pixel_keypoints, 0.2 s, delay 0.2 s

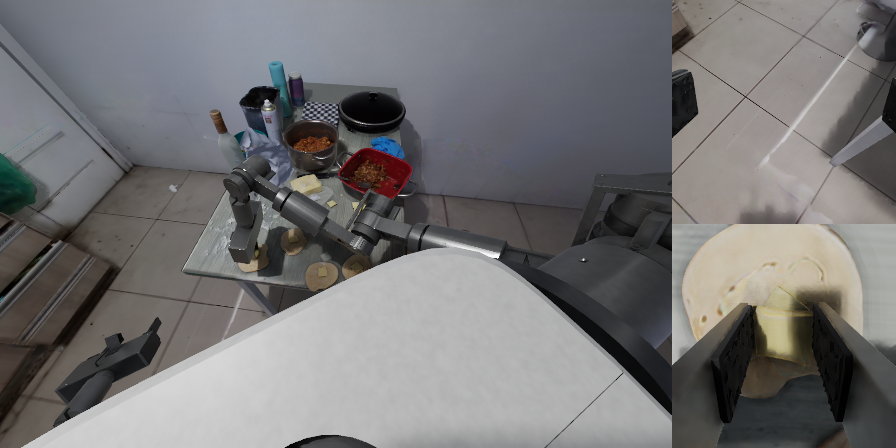R -277 95 765, -17 57 81, 5 -81 58, 28. L -586 318 678, -34 -18 92, 89 -37 26, 94. Base. Head -27 55. Camera 715, 0 -57 -82

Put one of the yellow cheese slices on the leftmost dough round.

R413515511415556504421531516 L282703500325646500282674500 B500500500 E501500
